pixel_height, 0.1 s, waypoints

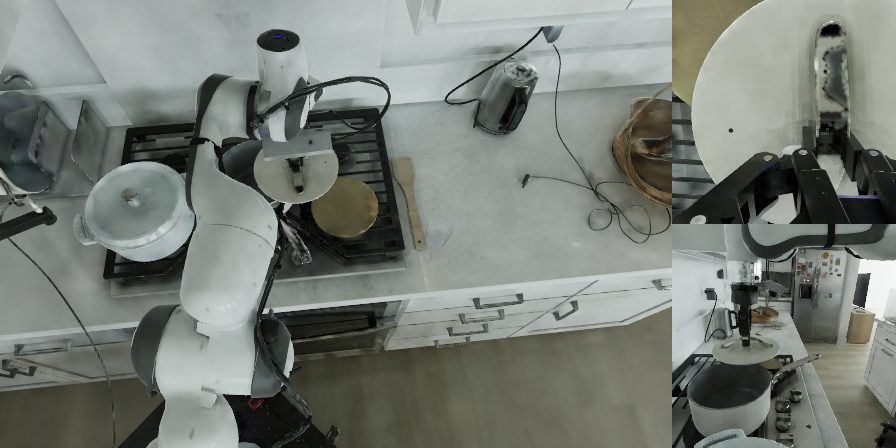R -97 828 592, 0 100 0, -99 0 -16, 21. Camera 1050, 0 89 46, 100 0 0

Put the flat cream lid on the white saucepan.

R270161214500520500479
